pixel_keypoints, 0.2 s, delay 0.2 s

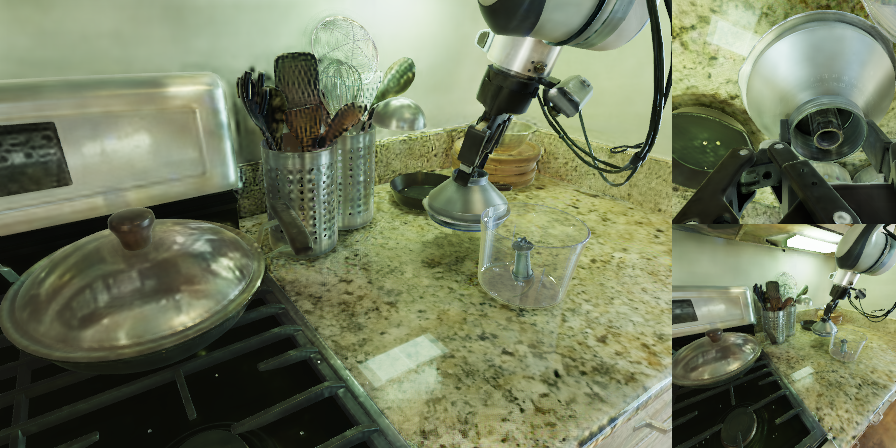R 214 -80 676, -20 79 57, -58 37 -72, 55. Camera 366, -1 -89 -45

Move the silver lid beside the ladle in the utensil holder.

R618327435594434425584444465
